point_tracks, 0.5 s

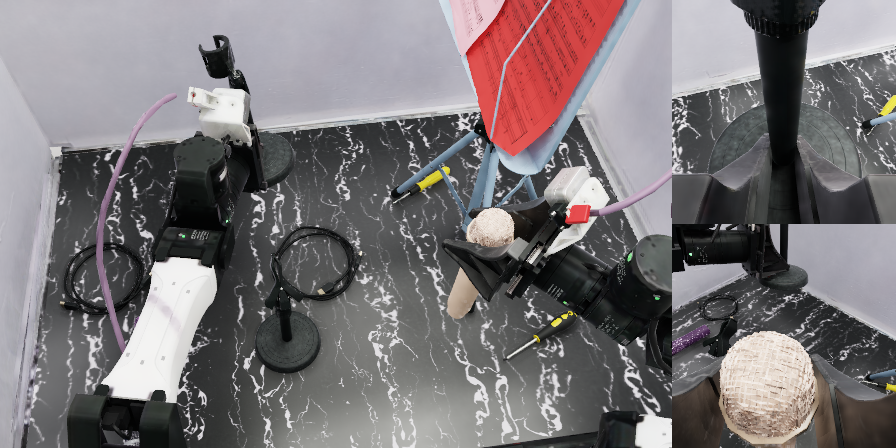R 147 6 693, -77 -56 31, 64 -65 41, 48. L -123 -115 918, 20 -72 67, 98 11 -18, 16. Camera 991, 1 -57 -82
0: (564.3, 294.3, 0.656)
1: (451.8, 249.8, 0.679)
2: (485.8, 209.8, 0.707)
10: (226.3, 202.3, 0.838)
11: (264.2, 146.8, 0.915)
12: (240.7, 144.5, 0.921)

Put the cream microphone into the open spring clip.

0: (452.5, 248.4, 0.718)
1: (351.4, 221.8, 0.734)
2: (359.5, 201.7, 0.738)
10: (146.6, 169.0, 0.890)
11: (183.1, 113.8, 0.961)
12: (170.8, 112.0, 0.963)
